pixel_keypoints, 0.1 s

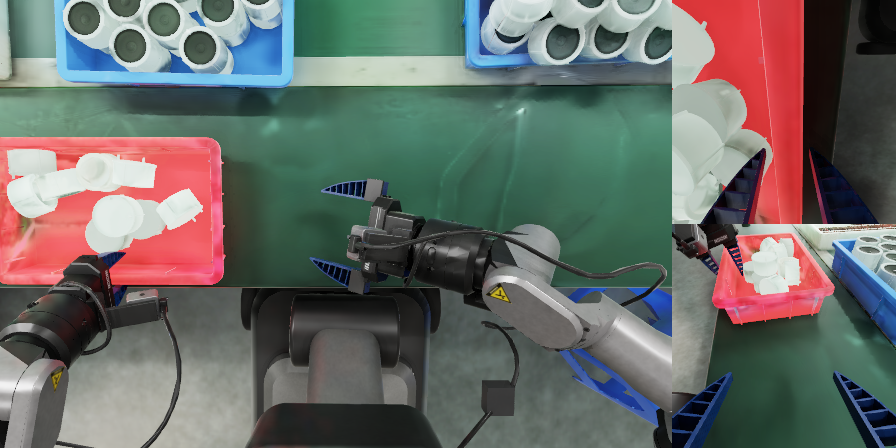R -16 4 643, -85 -19 49, 17 -98 -9, 102. L -369 77 709, 0 -36 93, 0 93 36, 43. Camera 732, 0 9 -100

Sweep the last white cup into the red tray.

R561528500483561500496445500 L235640458282605467274551463
